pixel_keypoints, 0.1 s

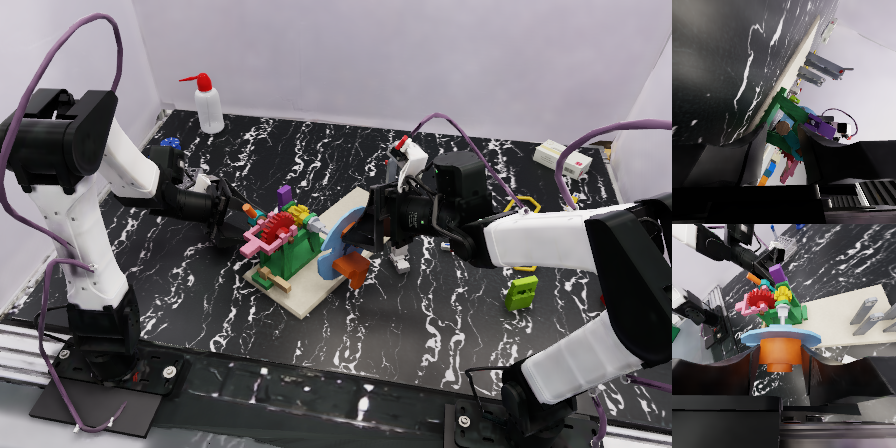R 42 8 826, -79 -12 59, 61 -22 76, 61. L -152 0 955, 87 15 48, 33 -89 -32, 48. Camera 716, 0 -72 -69

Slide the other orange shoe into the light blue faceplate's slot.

R592523502520512523534503485 L357485500425474499415526501
